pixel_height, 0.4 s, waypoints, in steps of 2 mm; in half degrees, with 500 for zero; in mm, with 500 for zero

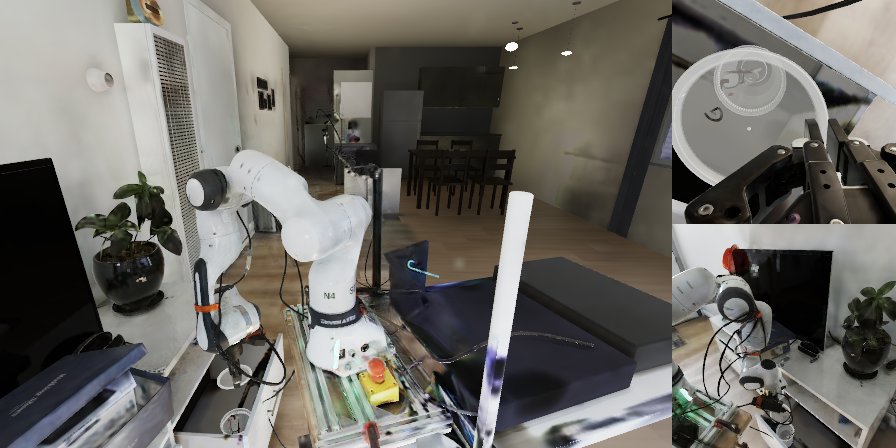R -330 860 866, 6 100 -7, 45 -9 -89, 11. Camera 1247, 0 33 95, 100 0 0

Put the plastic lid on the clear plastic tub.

R237415124497500502489
